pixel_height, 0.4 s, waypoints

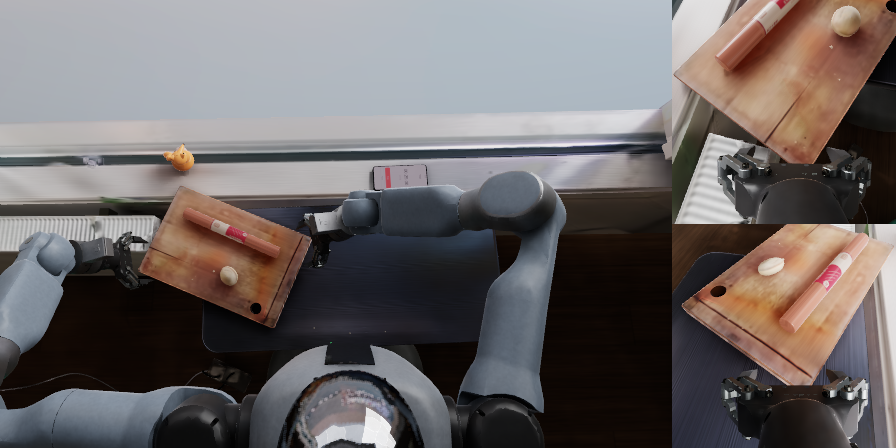R -110 1215 204, -53 84 -13, -22 0 97, 99. L -512 1213 167, 34 94 9, 22 1 -97, 102. Camera 1225, -1 98 22, 100 1 0

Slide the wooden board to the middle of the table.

R295249010500500500501 L158260010500500500501
